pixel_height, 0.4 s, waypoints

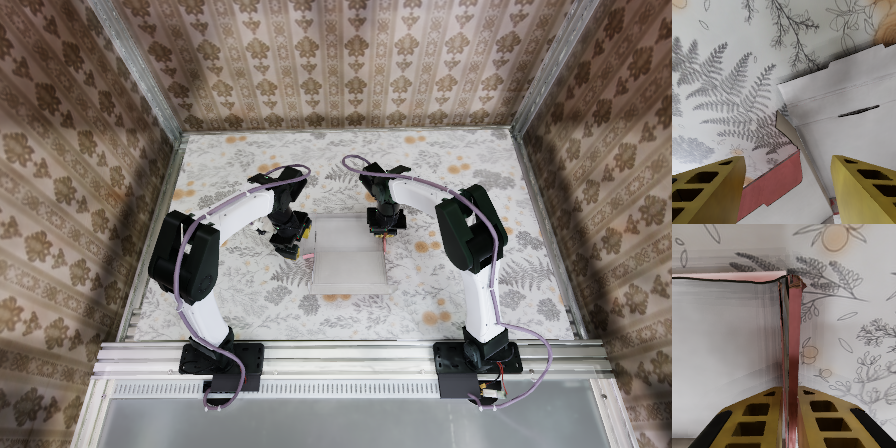R 107 924 504, -1 100 0, 100 1 -1, 5. L -122 873 447, 21 97 -6, 35 -2 94, 50. Camera 946, -3 86 50, 100 3 0

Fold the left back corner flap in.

R384234022500500500495 L303246060497494497501
